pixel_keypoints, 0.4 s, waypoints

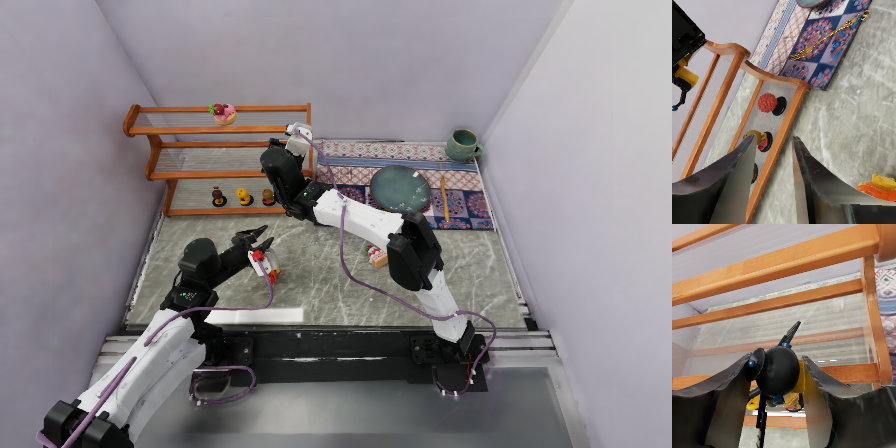R -152 -183 813, -16 -76 64, 91 13 38, 42. L -172 26 761, 72 -50 49, 39 87 31, 32. Camera 859, 2 -52 -86

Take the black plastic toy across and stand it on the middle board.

R445436539445390545451393522 L390555504438531506428501502
